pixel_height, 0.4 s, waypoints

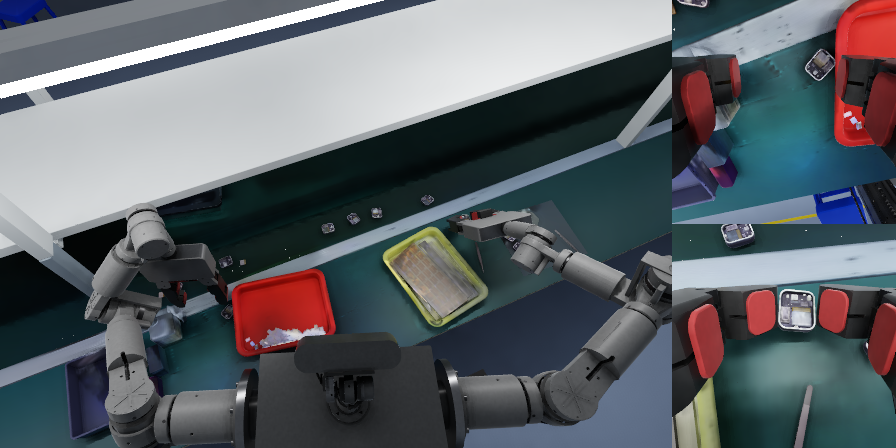R 435 1243 802, -17 77 62, 96 0 27, 12. L -435 1171 472, 0 100 -3, 100 0 2, 106. Camera 1293, -2 85 53, 100 2 0

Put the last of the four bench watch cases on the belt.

R462217062501500500491 L203298123
